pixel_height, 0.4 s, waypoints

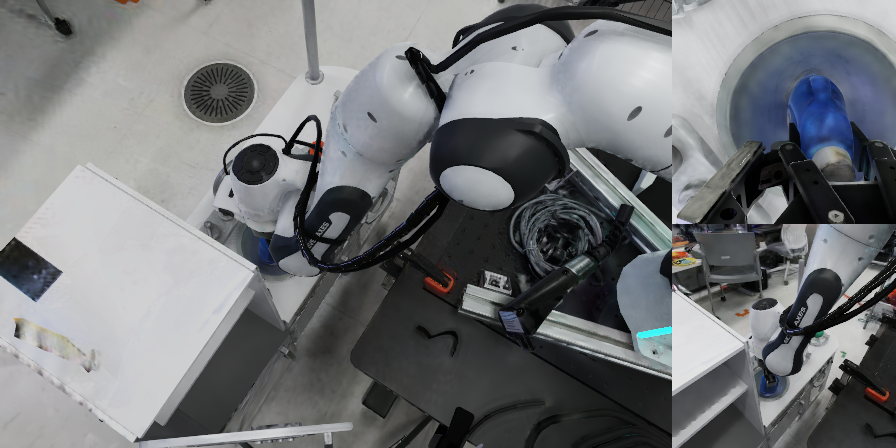R -127 1060 357, -3 100 -1, 45 0 -89, 39. Camera 1081, 0 94 35, 100 0 0

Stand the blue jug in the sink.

R275240018502501497530
